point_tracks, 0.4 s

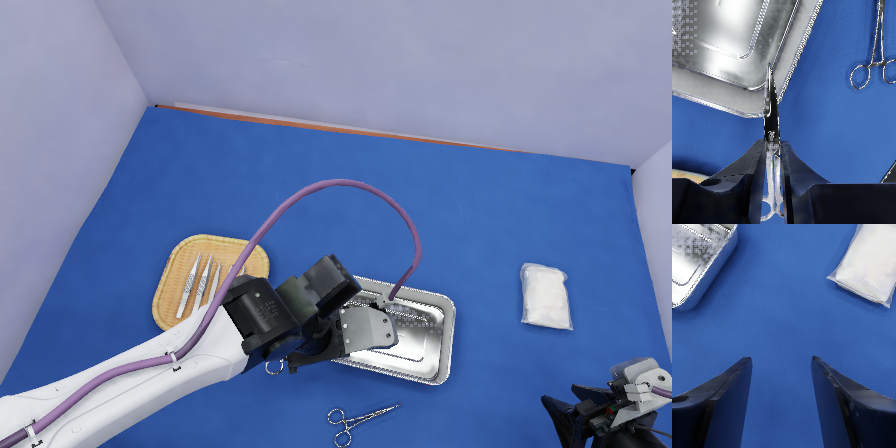R 323 242 559, -27 -47 84, 95 -27 15, 44. L -33 197 623, 35 41 84, 14 87 -48, 11. Camera 749, 0 -45 -89
0: (642.3, 481.4, 0.458)
1: (544.7, 402.8, 0.554)
2: (583.6, 387.6, 0.564)
10: (279.7, 335.8, 0.522)
11: (316.4, 358.6, 0.616)
12: (314.1, 339.0, 0.631)

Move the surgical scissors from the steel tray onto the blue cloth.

0: (642.3, 481.5, 0.458)
1: (545.0, 402.9, 0.555)
2: (583.3, 387.9, 0.564)
10: (245.7, 382.0, 0.502)
11: (293.1, 385.2, 0.602)
12: (289.7, 372.0, 0.611)
